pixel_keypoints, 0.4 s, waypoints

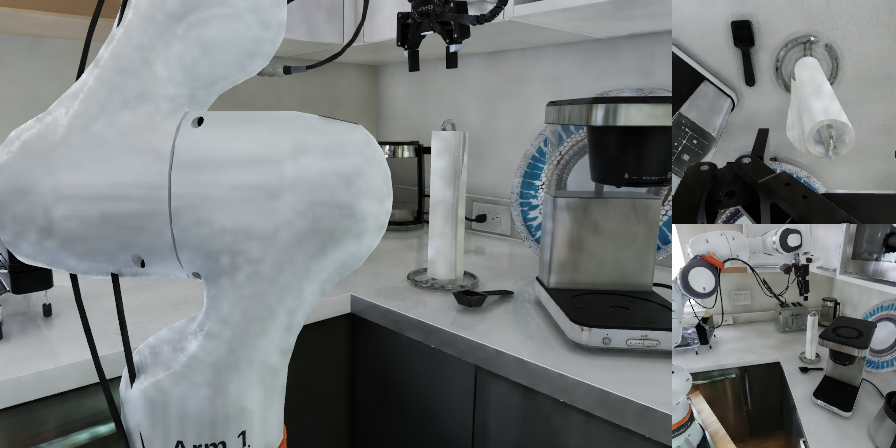R 168 -266 953, 9 96 26, -58 -16 80, 87. Camera 312, 0 -98 -18

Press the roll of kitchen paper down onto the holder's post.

R593161501622267497576275502
